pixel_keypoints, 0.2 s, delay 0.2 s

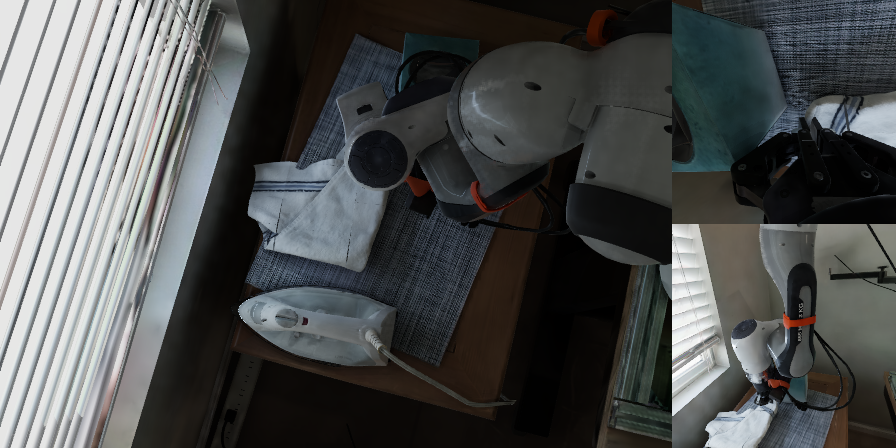R 71 -129 1329, 6 -16 99, -39 90 17, 9. Camera 1343, 0 -15 -99

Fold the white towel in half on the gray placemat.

R549386470552369473547387472
